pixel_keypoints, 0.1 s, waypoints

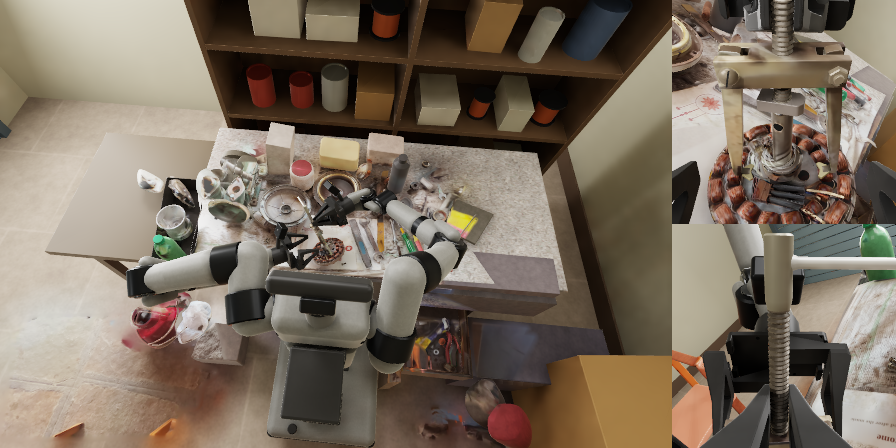R -67 -5 1162, -86 47 -18, -42 -49 76, 9. L -85 68 1196, 89 -29 35, 45 47 -76, 89. Camera 1178, 2 -48 -88

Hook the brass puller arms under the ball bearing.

R511472500480500503479495497 L445547506486544502472516508
